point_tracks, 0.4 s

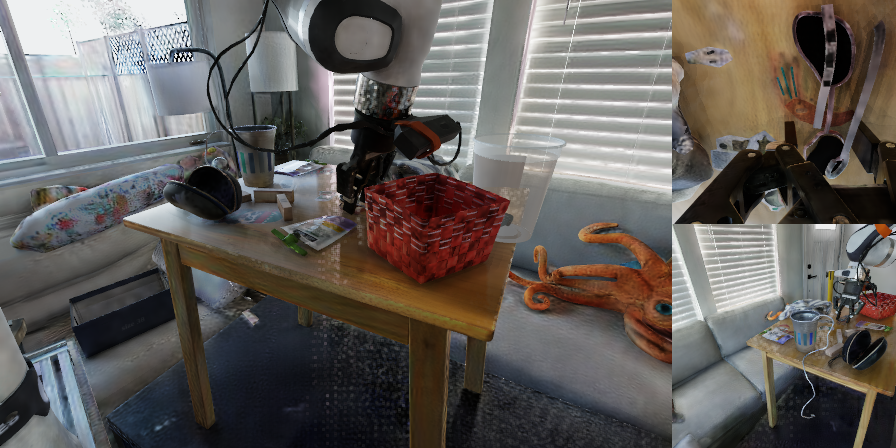R 39 -39 630, -17 78 60, -63 38 -68, 46. Camera 226, -2 -92 -39
0: (373.5, 140.1, 0.558)
1: (368.6, 196.3, 0.652)
2: (346.8, 208.8, 0.607)

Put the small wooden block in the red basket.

0: (372.8, 136.9, 0.558)
1: (367.7, 193.0, 0.653)
2: (346.2, 205.6, 0.609)
